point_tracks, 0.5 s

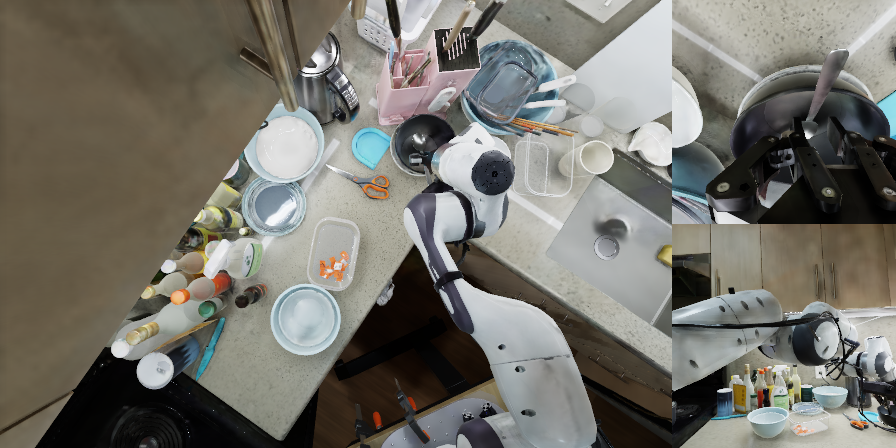R 247 -184 793, -2 -29 96, -100 6 0, 26. Camera 861, 0 -6 -100
0: (442.6, 160.4, 0.678)
1: (434.9, 156.4, 0.793)
2: (418.0, 157.3, 0.793)

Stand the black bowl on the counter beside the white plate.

0: (464.1, 164.3, 0.595)
1: (453.0, 160.7, 0.710)
2: (434.4, 157.7, 0.708)
